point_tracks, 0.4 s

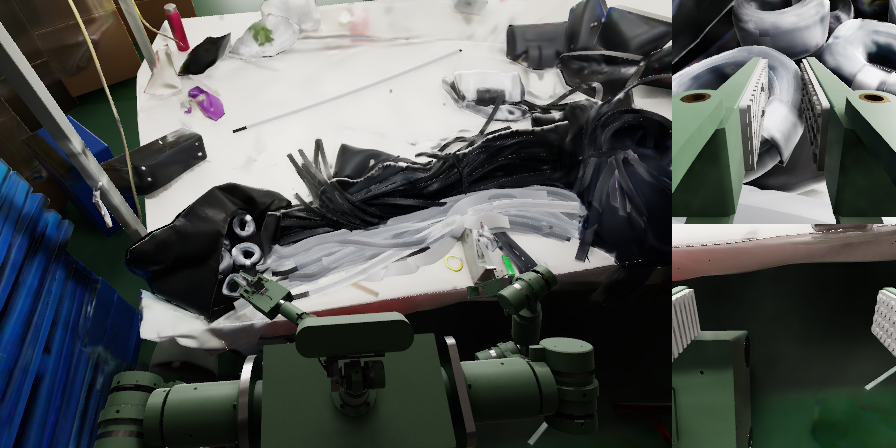R 443 209 1212, -2 27 96, 100 -4 4, 85. L -307 177 1309, -70 -27 66, 66 -61 44, 18. Camera 1277, -1 -54 -84
0: (501.1, 289.4, 1.096)
1: (467.0, 294.8, 1.210)
2: (501.7, 293.2, 1.214)
10: (262.1, 293.1, 1.230)
11: (245.1, 274.9, 1.318)
12: (236.2, 282.7, 1.301)

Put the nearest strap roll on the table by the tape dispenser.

10: (288.2, 270.9, 1.203)
11: (280.0, 255.4, 1.311)
12: (274.4, 258.3, 1.306)
